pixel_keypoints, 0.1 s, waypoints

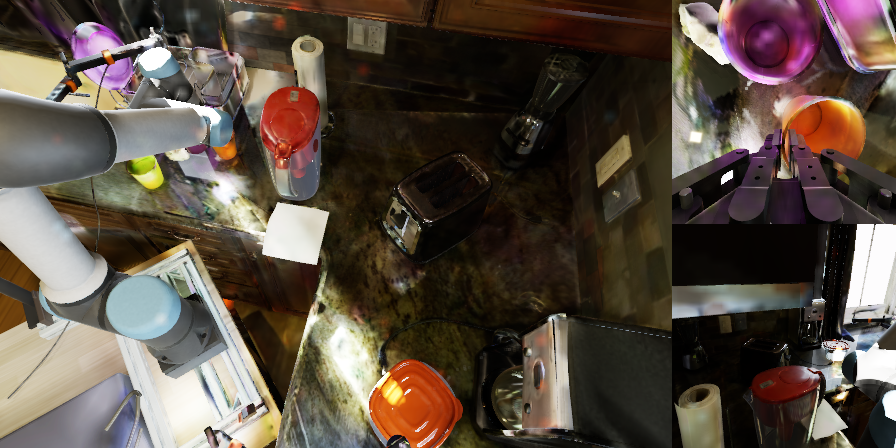R -353 -233 1110, 9 38 92, 68 -70 22, 6. Camera 962, 0 -48 -88

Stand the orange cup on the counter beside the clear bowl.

R361351439377396446383390443
